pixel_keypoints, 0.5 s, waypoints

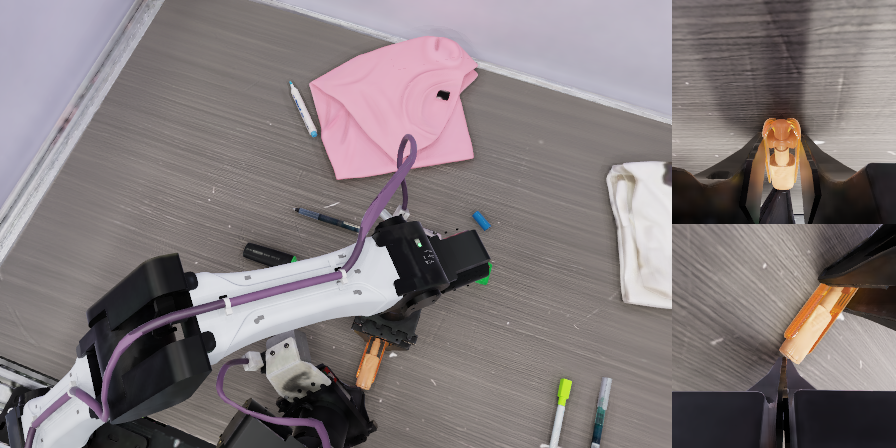R 24 222 683, 19 -36 91, 79 -50 -36, 0. L 61 154 717, 1 34 94, 94 32 -13, 25. Camera 740, -1 -34 -94

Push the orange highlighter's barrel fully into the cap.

R507824514516731513528722513 L549646499549672501535664497
